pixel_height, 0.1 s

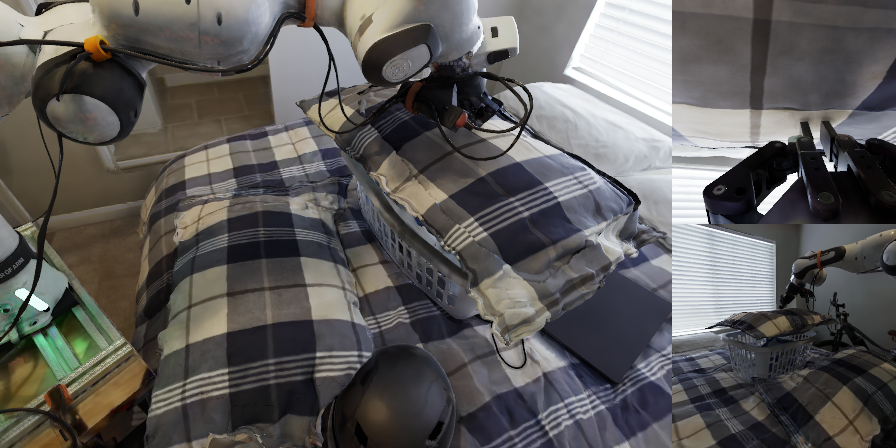R 287 336 653, 51 79 35, -58 1 82, 15. Camera 721, 1 69 72, 100 -2 0

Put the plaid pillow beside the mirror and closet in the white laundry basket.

R471123375501499502485
